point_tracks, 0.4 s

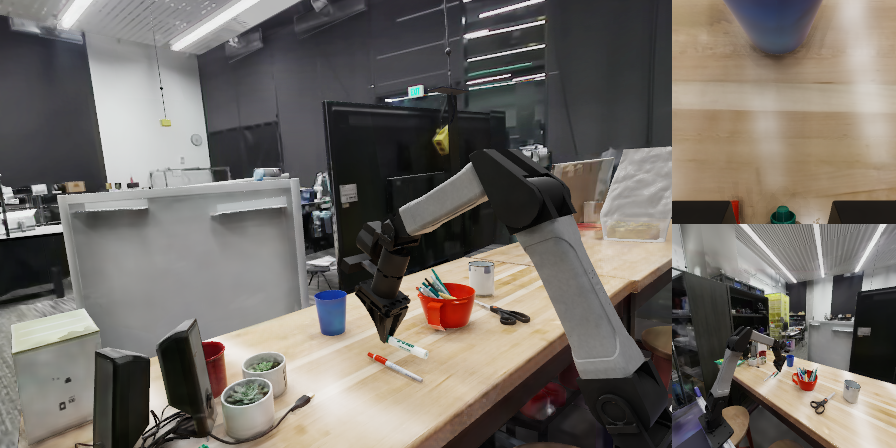R 110 241 791, -21 88 42, 77 -12 63, 15. Camera 381, -7 -99 -12
0: (403.1, 291.1, 0.741)
1: (381.4, 338.8, 0.780)
2: (392.6, 333.7, 0.802)

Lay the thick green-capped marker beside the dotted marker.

0: (404.4, 298.6, 0.739)
1: (388.1, 347.0, 0.779)
2: (394.4, 343.8, 0.791)
